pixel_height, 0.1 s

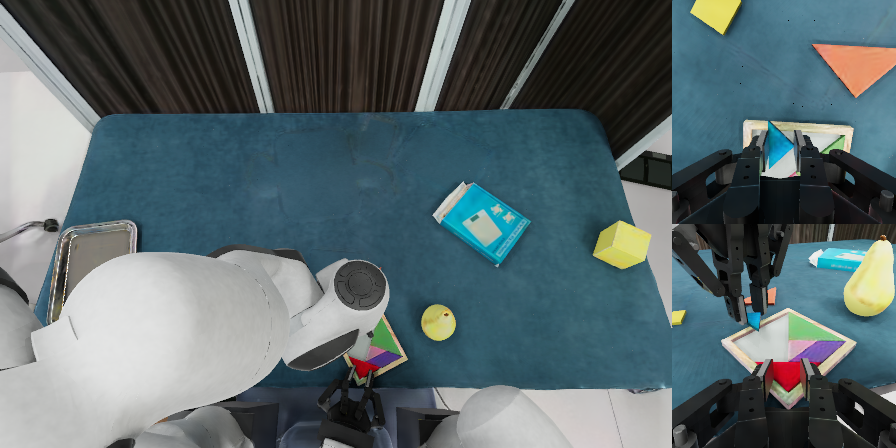R 39 840 30, 28 42 86, 95 -1 -30, 27. L 24 817 130, -1 100 0, 87 0 50, 22. Camera 866, -1 91 40, 100 1 0

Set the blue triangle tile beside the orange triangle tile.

R360383000491501503499 L342312044500504500478
